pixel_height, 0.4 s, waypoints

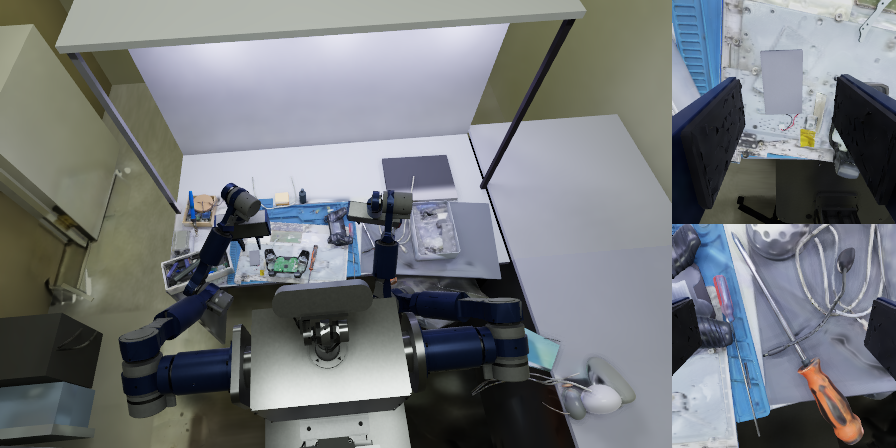R 105 1098 645, 7 93 36, 98 0 -18, 86. L -296 1173 603, -1 100 0, 99 1 13, 45. Camera 1258, -1 86 50, 100 1 0

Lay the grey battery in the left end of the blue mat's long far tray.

R374222161 L254254015500501500499
